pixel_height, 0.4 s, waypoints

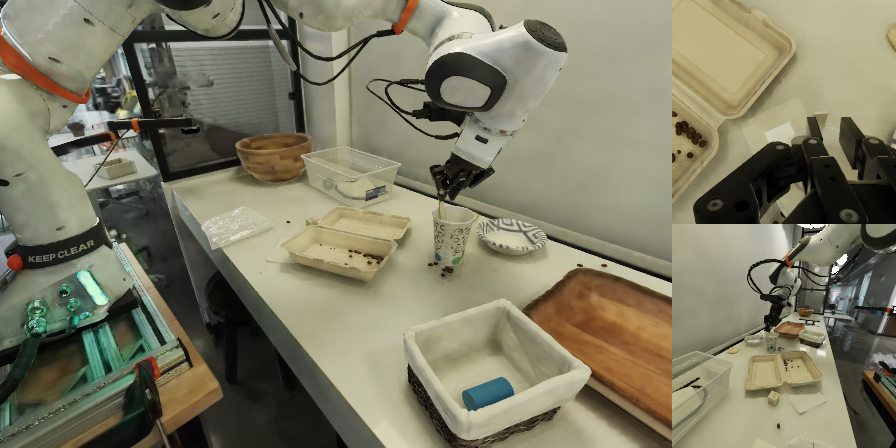R 230 282 672, -15 86 50, 98 4 21, 22. Camera 430, -2 45 89, 100 5 0

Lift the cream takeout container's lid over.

R450184173500500500499
